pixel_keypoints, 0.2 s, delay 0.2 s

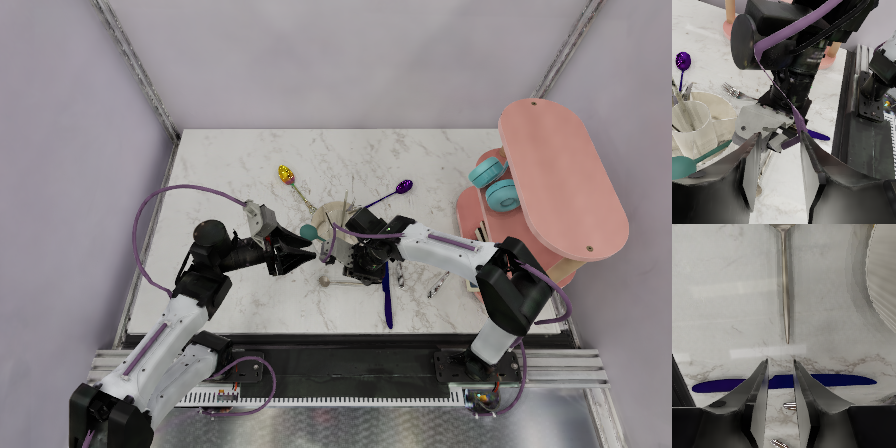R 76 140 954, -36 47 80, 9 -84 53, 21. L -60 51 781, 96 -23 18, 29 72 -63, 30. Camera 956, -1 -50 -87

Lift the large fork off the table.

R569542495543569508554551507 L420565489478581535475543511
